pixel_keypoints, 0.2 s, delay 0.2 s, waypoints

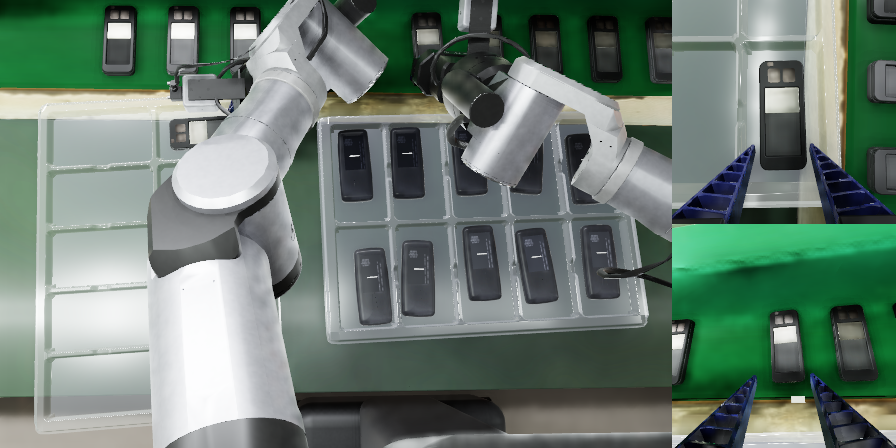R 152 -235 866, -13 -52 85, 99 2 17, 56. L -151 -138 877, -54 19 82, -9 -98 18, 57. Camera 862, 6 -19 -98

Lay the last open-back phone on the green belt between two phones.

R631295494581253496628257495 L434315500396324500399394501
